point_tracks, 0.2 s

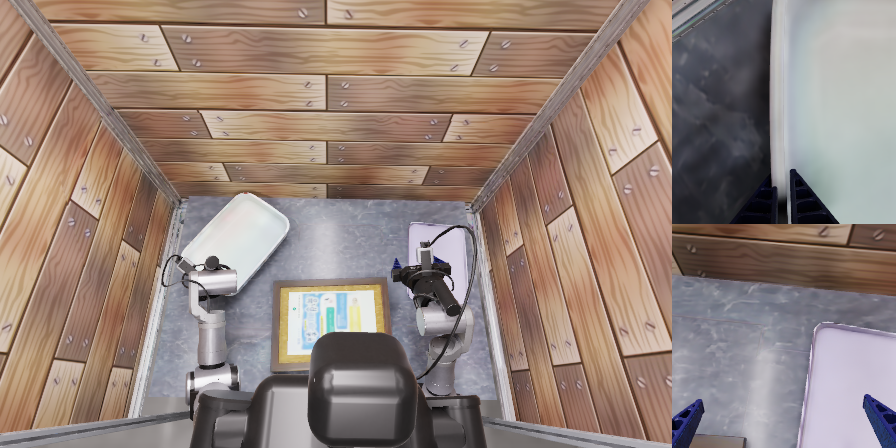R 237 104 1109, -10 -49 87, 99 -12 4, 103. L -430 202 1224, -39 13 91, 58 -73 35, 10. Camera 1270, 2 -42 -91
0: (426.0, 282.6, 1.005)
1: (393.8, 260.5, 1.107)
2: (433.6, 255.5, 1.112)
10: (211.0, 284.8, 1.114)
11: (211.3, 280.6, 1.229)
12: (205.1, 287.6, 1.218)

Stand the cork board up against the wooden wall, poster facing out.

10: (213.7, 287.4, 1.111)
11: (210.7, 286.2, 1.221)
12: (207.3, 291.4, 1.213)
